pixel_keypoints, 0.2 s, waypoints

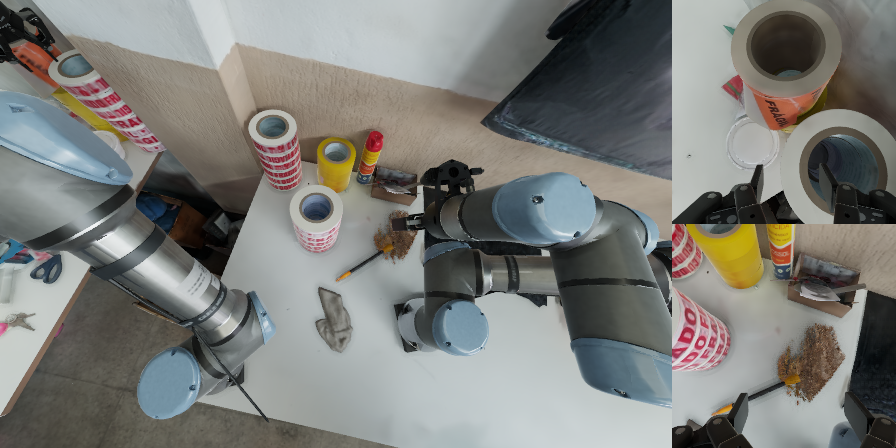R 191 -4 537, -12 5 99, 99 -11 12, 87. L -738 -405 541, -33 13 93, 66 -68 33, 55. Camera 751, 7 -38 -92

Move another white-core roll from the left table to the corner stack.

R606493500557501501596494499 L152182508222249504192266508
